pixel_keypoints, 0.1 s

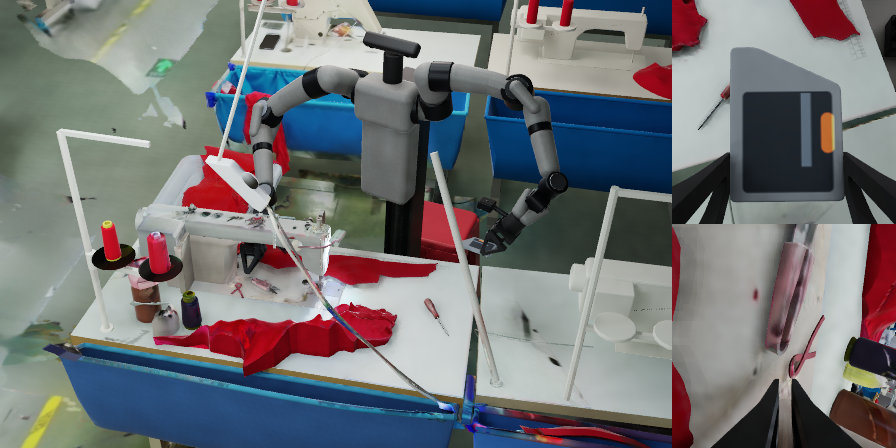R -265 138 2507, -19 94 -28, -11 -31 -95, 8. L 424 63 2326, -54 60 59, 47 -37 80, 68. Camera 1600, 0 -81 -58

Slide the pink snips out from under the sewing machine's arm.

R430517493419575496415571493 L680495500654528493648539507
